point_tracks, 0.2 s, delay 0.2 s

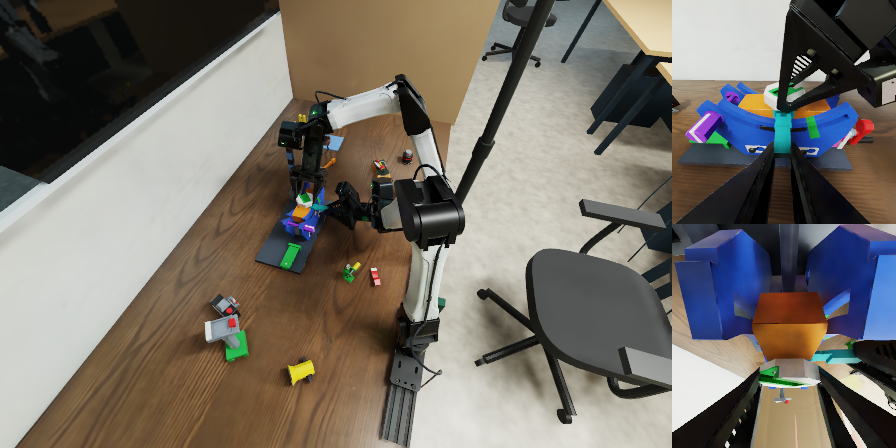R -94 -80 895, -18 91 37, 95 25 -17, 52. L -23 -44 900, -93 -7 36, 29 -75 59, 16. Camera 782, 0 -62 -79
0: (311.3, 159.4, 0.850)
1: (294.8, 195.2, 0.901)
2: (316.7, 200.8, 0.888)
10: (365.8, 211.9, 0.856)
11: (330.2, 205.7, 0.910)
12: (326.7, 214.0, 0.889)

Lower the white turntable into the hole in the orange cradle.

0: (311.0, 160.4, 0.853)
1: (295.3, 196.2, 0.904)
2: (316.1, 201.5, 0.891)
10: (365.7, 211.9, 0.856)
11: (329.9, 206.4, 0.908)
12: (327.0, 213.2, 0.891)
